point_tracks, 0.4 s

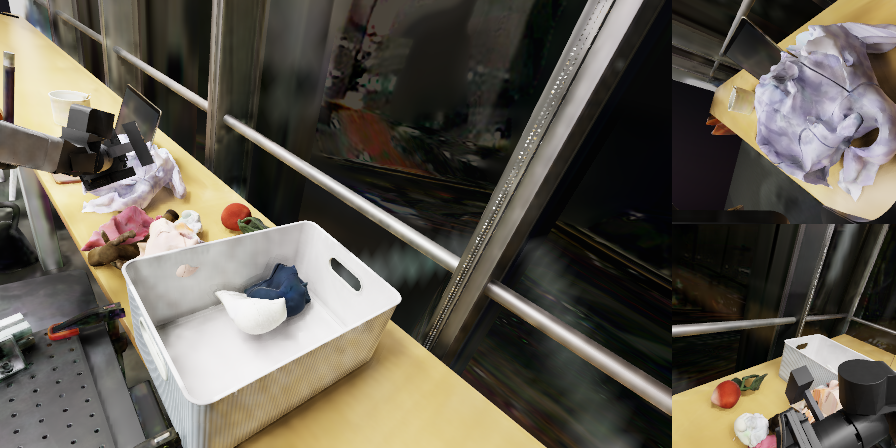R -568 -139 804, -40 -21 89, 28 90 33, 67. Camera 560, 22 -84 -49
0: (69.9, 165.4, 0.696)
1: (74.1, 143.4, 0.789)
2: (94.3, 180.5, 0.818)

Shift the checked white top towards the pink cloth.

0: (75.8, 183.1, 0.727)
1: (78.9, 156.9, 0.817)
2: (94.6, 193.1, 0.847)
